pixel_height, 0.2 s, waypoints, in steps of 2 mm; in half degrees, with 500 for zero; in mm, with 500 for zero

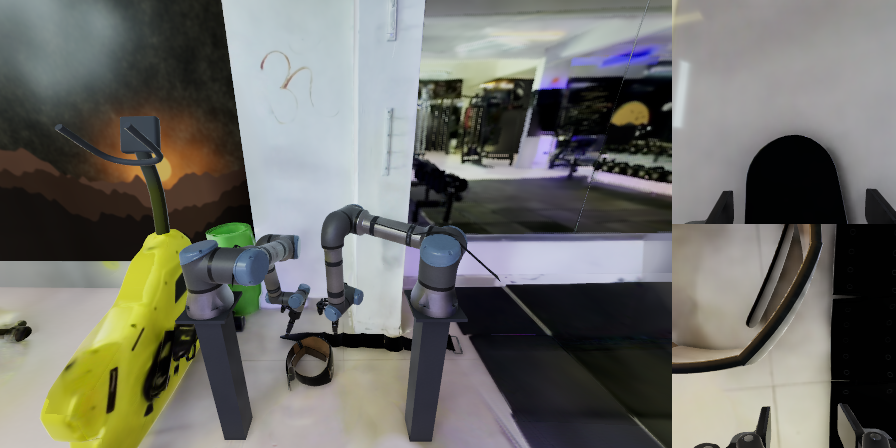R -25 1032 1130, 0 100 0, 8 0 100, 49. L -328 1170 1263, -38 90 -23, 0 25 97, 88. Camera 1212, -1 34 94, 100 2 0

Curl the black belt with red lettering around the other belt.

R336330090500500500499 L287335016500500500500
